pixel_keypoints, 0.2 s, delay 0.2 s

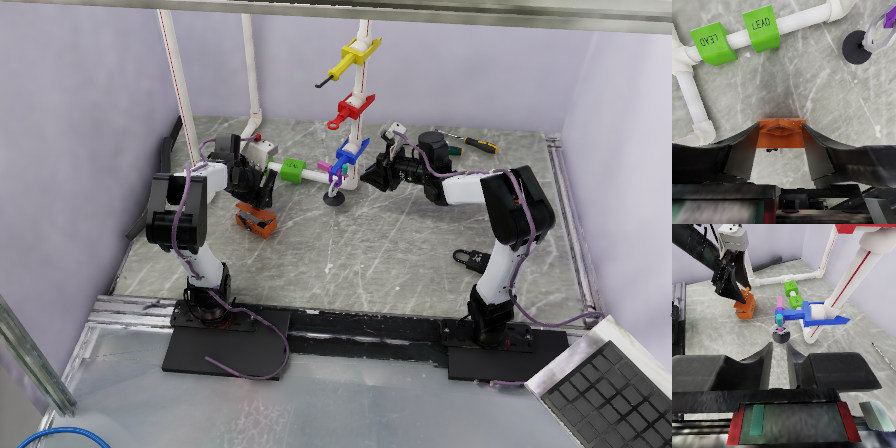R 74 -122 1443, -86 -22 47, 48 -65 58, 23. L -195 -69 1521, 41 4 91, 82 42 -38, 65. Camera 1165, -1 -68 -74

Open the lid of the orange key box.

R576438500528432501534418499 L407428505431464509418455499
